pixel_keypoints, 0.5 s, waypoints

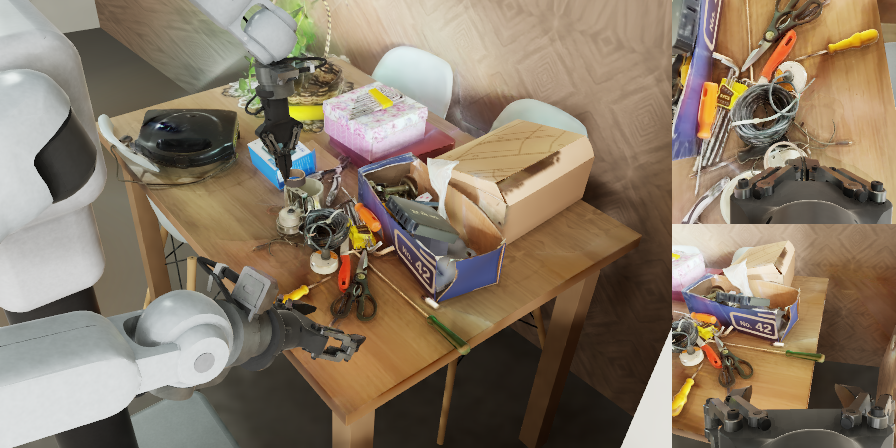R 3 140 960, 51 7 86, 77 40 -49, 89. L -101 -93 1379, 10 89 44, -87 29 -40, 4. Camera 902, 0 -80 -61

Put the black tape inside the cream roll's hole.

L456348576460429575468425573
